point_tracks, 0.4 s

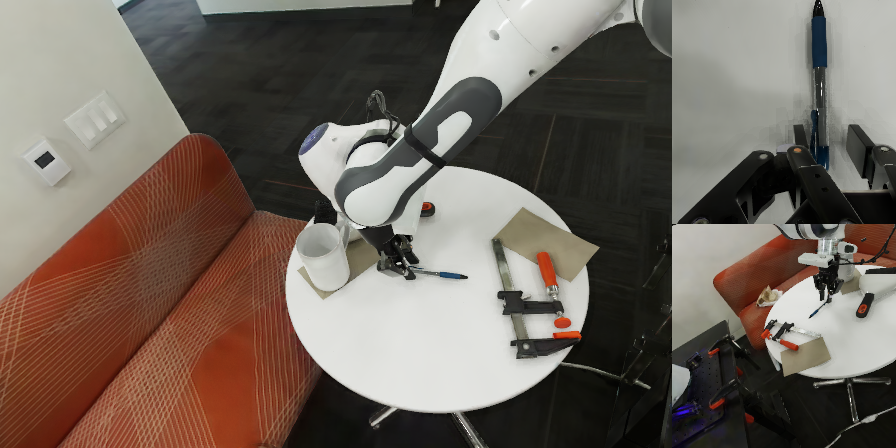R 153 88 817, 56 65 52, -30 74 -61, 35. Camera 699, -20 -66 -72
0: (381.6, 229.5, 0.755)
1: (413.4, 256.7, 0.833)
2: (408.4, 278.5, 0.800)

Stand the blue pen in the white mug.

0: (380.9, 233.0, 0.761)
1: (411.2, 258.9, 0.843)
2: (406.7, 280.7, 0.809)
